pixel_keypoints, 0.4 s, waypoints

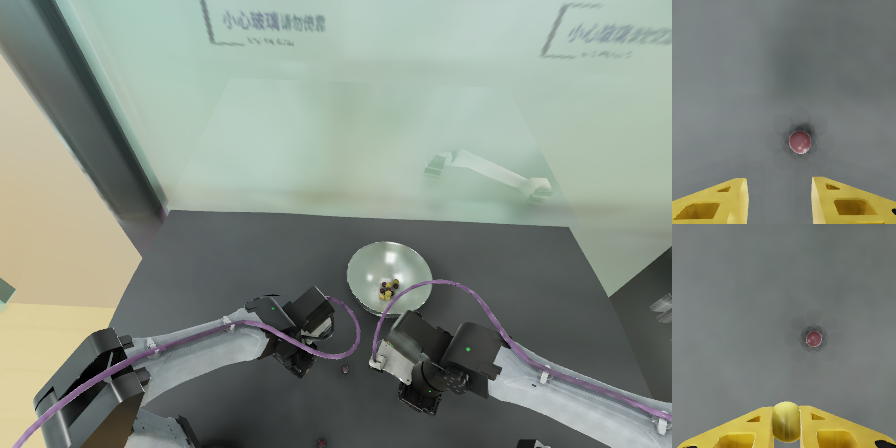R 139 314 669, -19 57 80, 45 -67 59, 6. L -80 283 757, 8 50 86, 78 50 -37, 23. Camera 826, 2 -65 -76

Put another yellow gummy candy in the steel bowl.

R598724500570753502574738497 L454683513475713506458691512
